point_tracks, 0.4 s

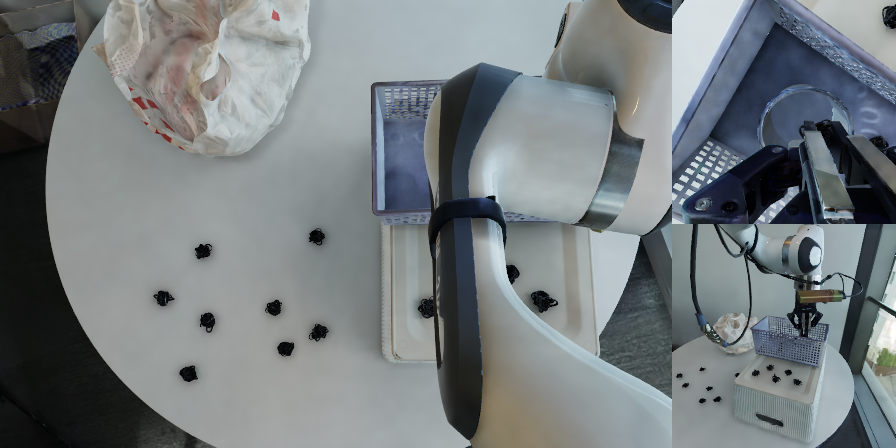R 238 -72 685, 10 21 97, -84 53 -3, 16. Camera 933, -7 -19 -98
0: (568.0, 124.4, 0.568)
1: (551.6, 154.6, 0.685)
2: (526.2, 170.7, 0.685)

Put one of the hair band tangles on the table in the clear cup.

0: (562.8, 123.9, 0.616)
1: (540.5, 154.3, 0.733)
2: (525.6, 164.3, 0.732)
